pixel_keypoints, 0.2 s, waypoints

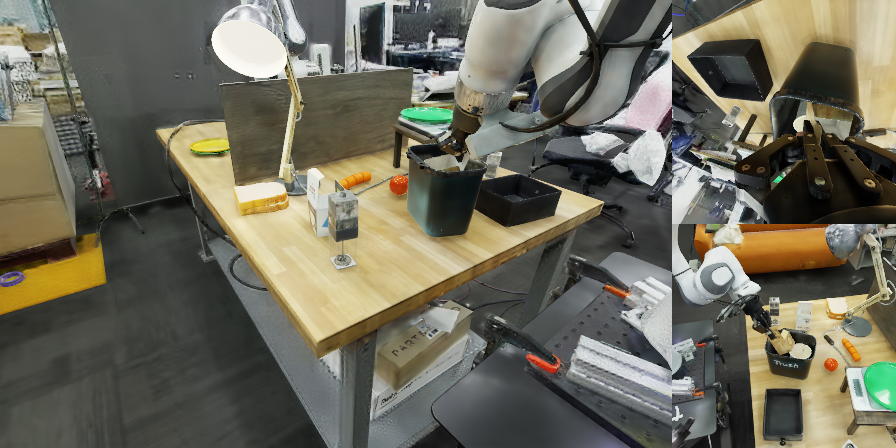R 258 -143 730, 13 40 91, -94 33 -1, 5. Camera 431, -1 -87 -49

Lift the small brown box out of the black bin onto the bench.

R641321487633381489624385489
